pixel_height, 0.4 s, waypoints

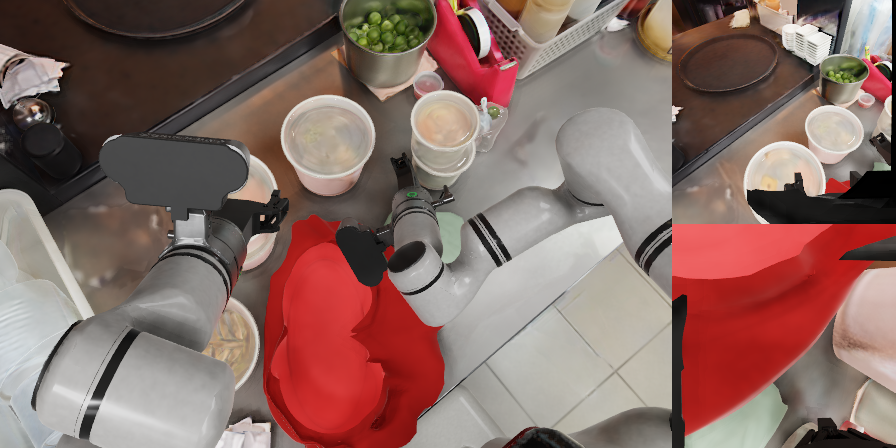R 116 767 382, 6 67 74, -44 -65 62, 0. L -99 527 224, 3 76 65, 100 3 -8, 58. Camera 792, 0 94 35, 100 0 0

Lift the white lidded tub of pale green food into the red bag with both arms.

R408167029500501499500 L245198266500500500499
